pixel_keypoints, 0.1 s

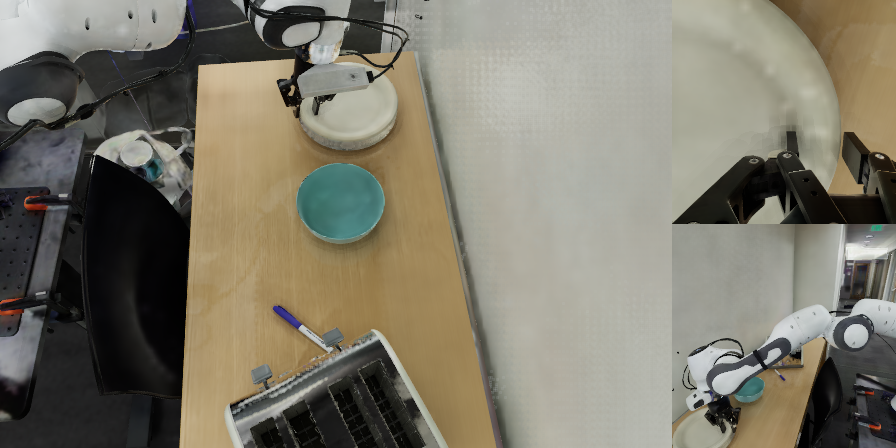R -66 -250 1110, -16 50 85, -93 20 -30, 41. Camera 926, 0 -45 -89

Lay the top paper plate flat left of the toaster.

R477269499475330494466332505
